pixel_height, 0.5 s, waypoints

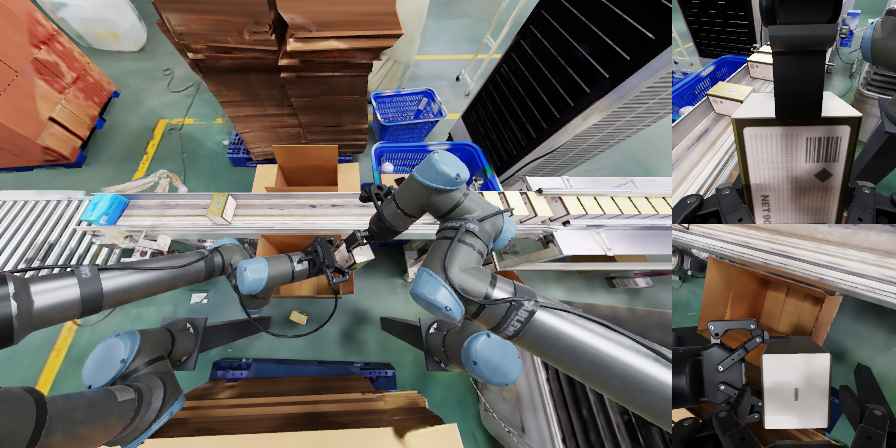R 68 534 160, -36 92 -14, 87 38 32, 88. L 38 600 148, 77 57 28, 34 0 -94, 78. Camera 779, -1 92 40, 100 1 0

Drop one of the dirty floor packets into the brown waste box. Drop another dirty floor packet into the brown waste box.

R356251216500499501499 L349256179500500500460
